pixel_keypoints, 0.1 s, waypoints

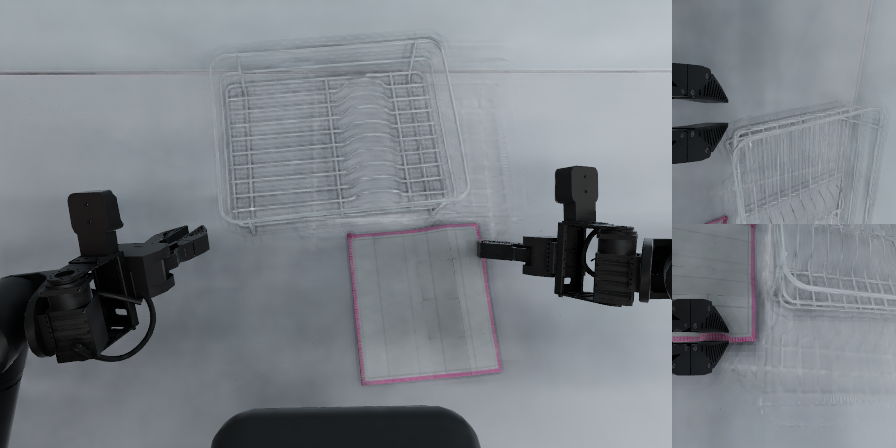R 254 42 855, -39 -2 92, 92 0 39, 9. L -221 19 773, 21 -27 94, 98 -2 -22, 23. Camera 854, 4 -29 -96

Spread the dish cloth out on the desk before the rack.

R668550499612544500622542496 L352579500403545502380547502
